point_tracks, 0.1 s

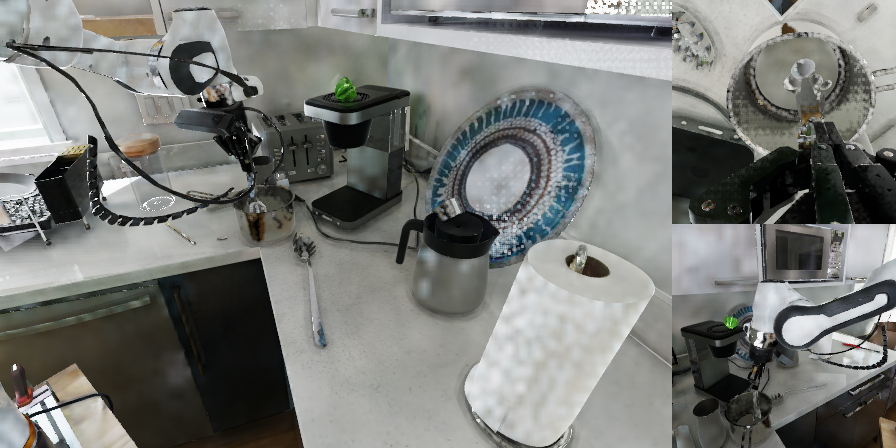R -223 -144 889, 12 73 67, -90 -21 39, 4. Camera 548, -3 -85 -52
0: (231.1, 121.2, 0.809)
1: (250.2, 166.5, 0.885)
2: (242.6, 165.2, 0.894)

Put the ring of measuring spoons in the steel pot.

0: (231.7, 142.5, 0.817)
1: (250.2, 185.5, 0.893)
2: (243.7, 184.2, 0.901)
